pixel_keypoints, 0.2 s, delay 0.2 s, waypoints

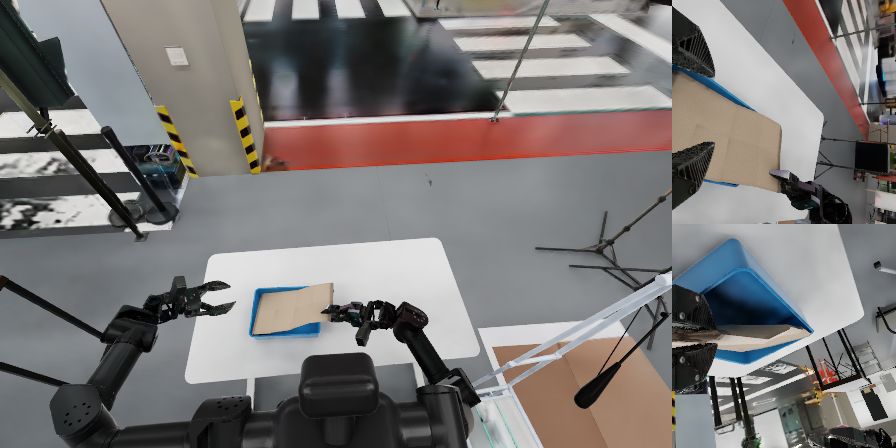R -49 350 1187, -91 9 41, -28 -86 -43, 10. L -372 256 1091, 78 -4 62, 47 69 -55, 65. Camera 1298, -1 -62 -78

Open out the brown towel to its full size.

R511619441486623455484616463 L363615500401622497395589502
